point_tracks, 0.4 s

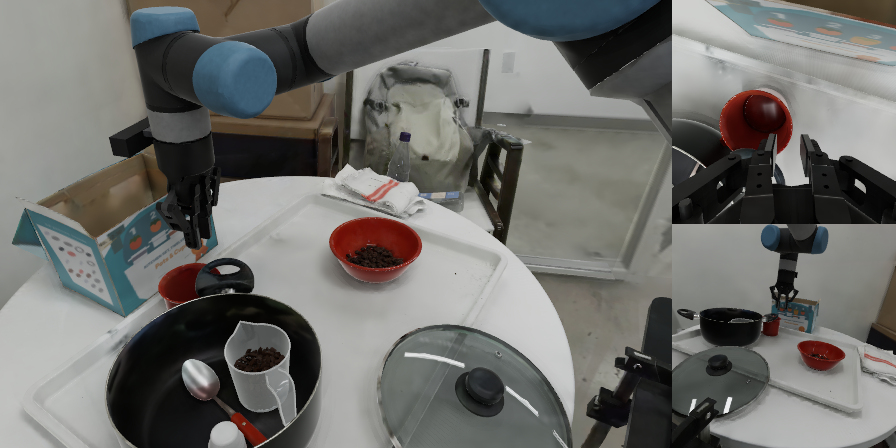R -204 12 710, -1 85 53, 29 -50 81, 23. Camera 544, 0 -84 -55
0: (185.9, 157.2, 0.647)
1: (190.5, 239.6, 0.693)
2: (205.7, 224.6, 0.728)

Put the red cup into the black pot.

0: (186.3, 175.6, 0.662)
1: (192.0, 255.2, 0.708)
2: (205.5, 239.5, 0.743)
